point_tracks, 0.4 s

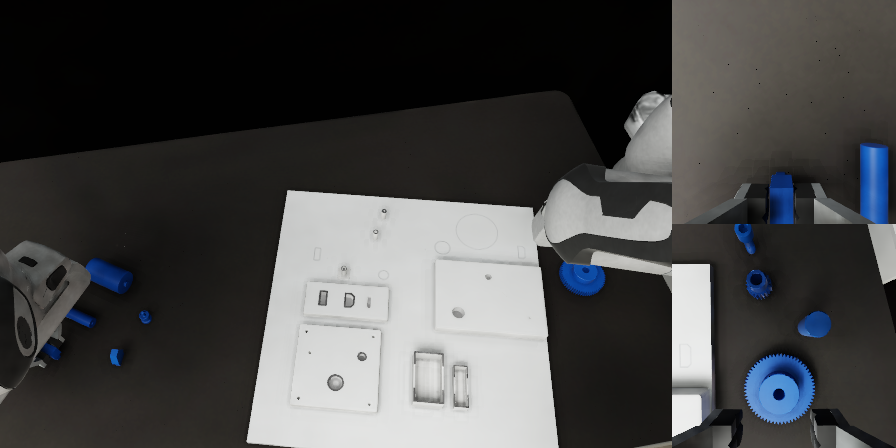R 356 41 798, 0 53 85, 100 7 -5, 38. L -380 164 773, 1 53 84, 41 -77 49, 14. Camera 765, 0 -53 -85
0: (635.9, 204.8, 0.697)
1: (576.4, 252.5, 0.800)
2: (619.8, 255.7, 0.797)
10: (2.8, 311.6, 0.672)
11: (55.5, 337.7, 0.781)
12: (38.8, 360.4, 0.765)

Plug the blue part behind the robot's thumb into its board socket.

0: (632.6, 209.6, 0.705)
1: (570.3, 255.9, 0.808)
2: (620.9, 259.6, 0.805)
10: (-0.9, 307.8, 0.663)
11: (49.5, 339.5, 0.769)
12: (39.4, 352.9, 0.759)
